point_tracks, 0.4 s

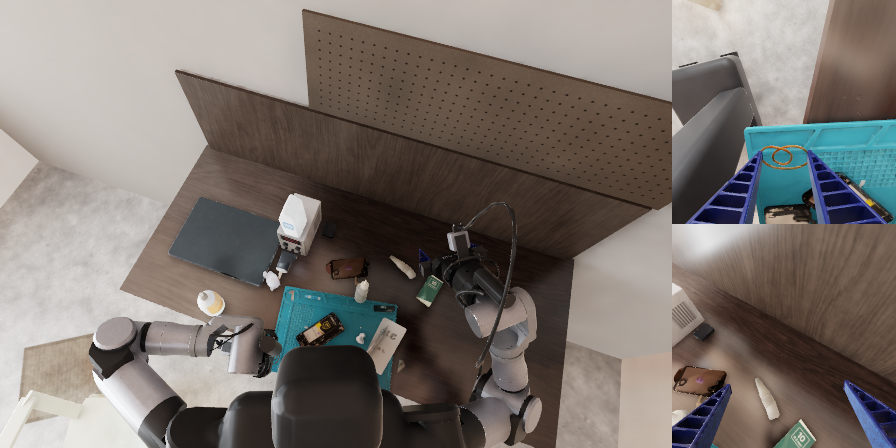R 275 59 1033, -22 -47 86, 96 -25 11, 103. L -185 377 1118, 0 39 92, 17 -91 38, 42. Camera 1216, 1 -42 -91
0: (462.4, 272.2, 0.931)
1: (418.0, 252.4, 1.027)
2: (461.4, 240.3, 1.040)
10: (264.4, 351.9, 1.007)
11: (274.0, 344.2, 1.130)
12: (268.9, 366.8, 1.106)

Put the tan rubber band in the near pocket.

10: (265.5, 352.3, 1.027)
11: (275.3, 342.7, 1.152)
12: (269.1, 369.8, 1.123)
